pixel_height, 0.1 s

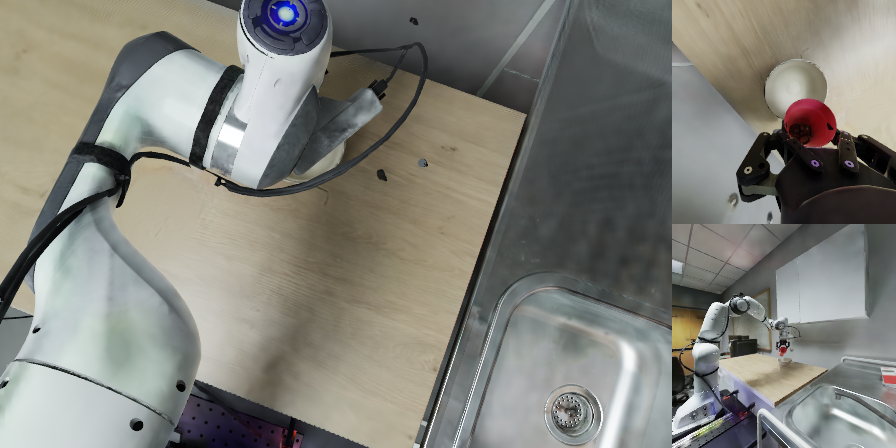R -82 711 263, -13 98 12, -76 -2 -65, 70. Camera 869, 0 99 13, 100 0 0

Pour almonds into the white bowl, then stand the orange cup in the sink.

R276107153513497509460
